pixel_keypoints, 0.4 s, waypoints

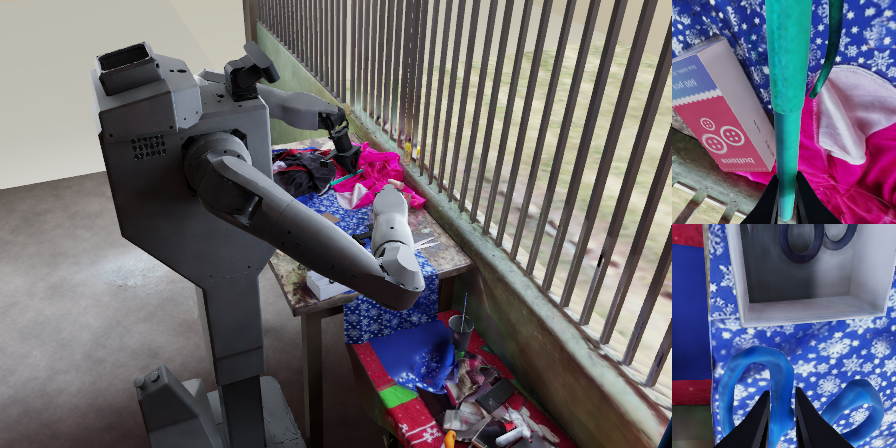R 139 93 1936, -6 76 65, -45 -60 66, 16. L 59 -180 2194, 33 80 50, -65 -19 73, 10. Camera 1437, 0 -83 -56

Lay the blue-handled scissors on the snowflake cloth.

R556514511553560513550554508 L506377500515421498519423502
